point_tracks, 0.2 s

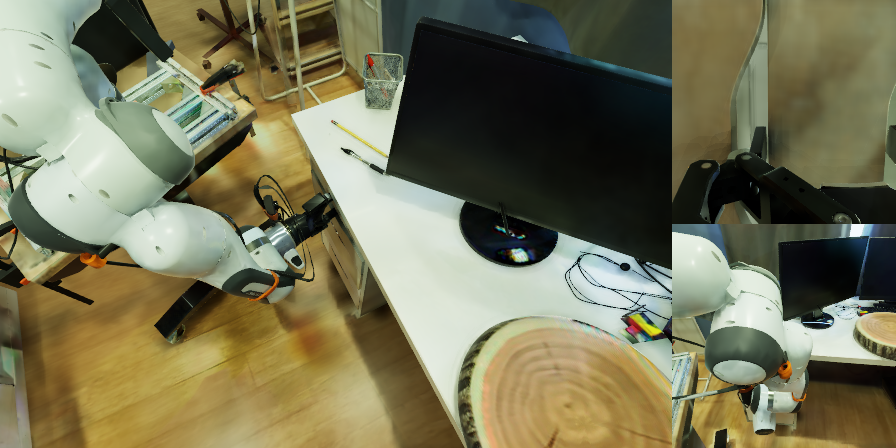R 7 -61 975, 79 -55 28, 0 -46 -89, 88. Camera 733, -1 -45 -89
0: (302.0, 225.6, 0.941)
1: (338.5, 211.0, 1.023)
2: (338.6, 190.2, 0.927)

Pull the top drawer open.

0: (303.1, 227.1, 0.943)
1: (340.1, 212.8, 1.023)
2: (340.3, 192.5, 0.927)
